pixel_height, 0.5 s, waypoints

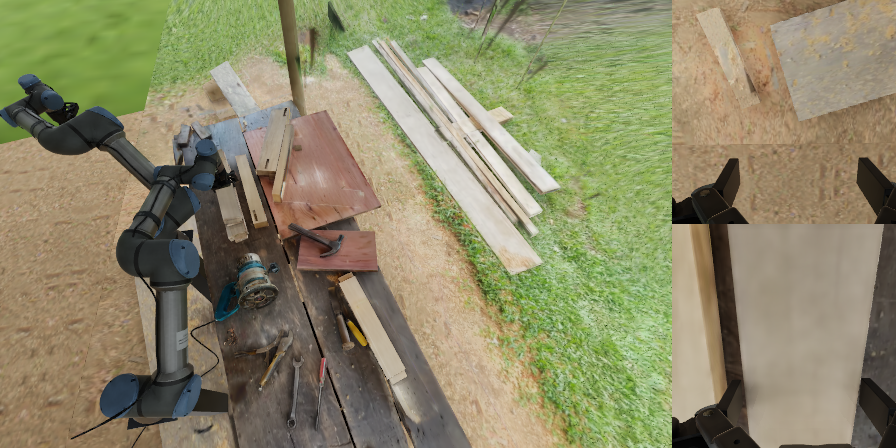R -534 1181 929, -8 99 11, -93 -3 -37, 87. L -1332 1130 1235, 0 100 0, 16 0 -99, 88. Camera 1279, 0 85 53, 100 0 0

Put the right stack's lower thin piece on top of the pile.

R230186165500499500501 L078135149
